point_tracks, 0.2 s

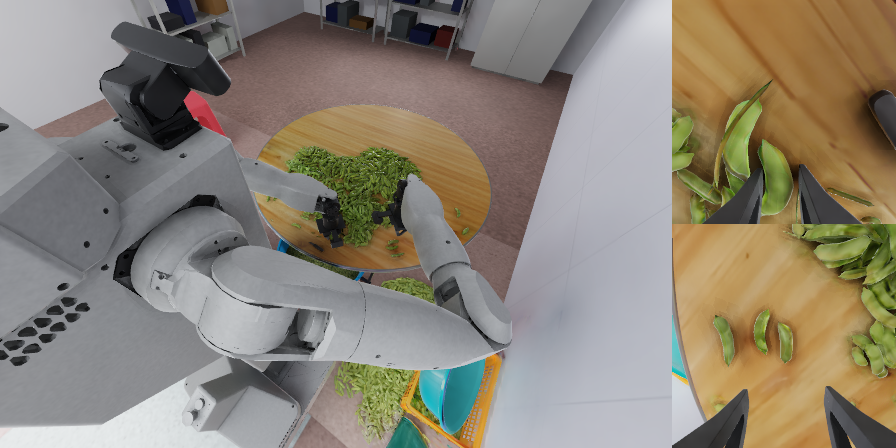R 228 16 990, -2 60 80, -21 -78 59, 50. L -20 50 1073, 0 59 81, -96 21 -16, 23. Camera 906, 0 -59 -80
0: (403.8, 207.5, 0.894)
1: (399.9, 235.8, 0.969)
2: (393.5, 221.1, 1.010)
10: (330.5, 218.5, 0.976)
11: (325.9, 237.5, 1.070)
12: (336.1, 235.2, 1.077)

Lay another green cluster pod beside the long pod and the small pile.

0: (403.8, 207.5, 0.894)
1: (399.9, 235.9, 0.969)
2: (393.5, 221.1, 1.011)
10: (330.3, 219.3, 0.979)
11: (326.5, 238.2, 1.072)
12: (334.9, 236.3, 1.078)
